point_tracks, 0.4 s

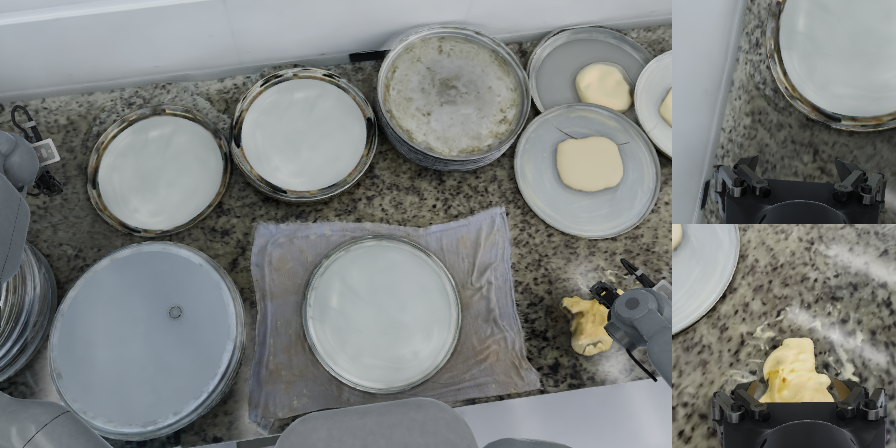R 597 179 1234, 28 7 96, 65 72 -25, 88. L -611 -129 1230, -19 -12 97, 35 92 18, 89. Camera 1284, 0 -33 -95
0: (624.5, 311.5, 1.119)
1: (594.3, 288.4, 1.247)
2: (633.2, 326.3, 1.220)
10: (32.9, 164.8, 1.113)
11: (62.0, 187.5, 1.240)
12: (39.5, 139.9, 1.220)

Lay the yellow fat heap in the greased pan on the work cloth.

0: (624.8, 308.7, 1.126)
1: (594.4, 285.8, 1.254)
2: (633.4, 323.7, 1.228)
10: (32.9, 164.8, 1.113)
11: (62.1, 187.5, 1.240)
12: (39.4, 139.7, 1.220)
